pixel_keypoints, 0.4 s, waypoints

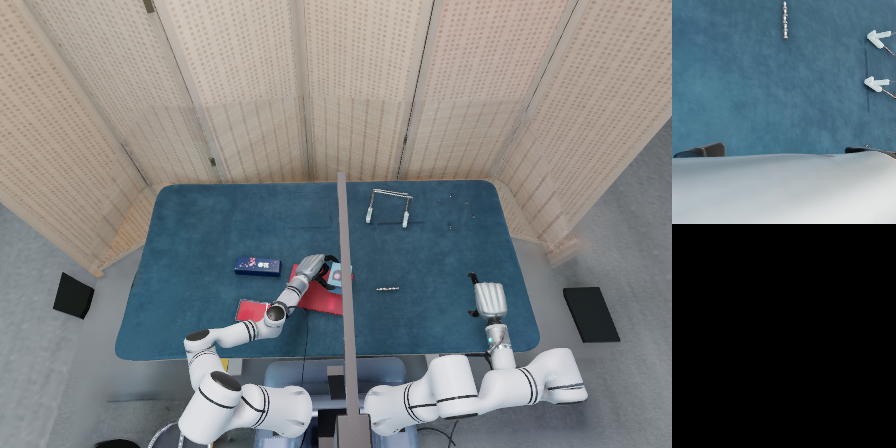R 425 222 1219, -41 5 91, -3 -100 5, 104, tips -23 69 135, -34 161 135, -34 87 88, -48 86 75, -63 84 62. L -4 180 1329, 85 40 35, 18 -84 51, 82, tips 12 84 129, 28 156 138, 35 91 91, 42 91 65, 60 93 55. Camera 1300, 1 -52 -85

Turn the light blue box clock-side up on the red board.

L469561506501558508496602505t500499500i500500500
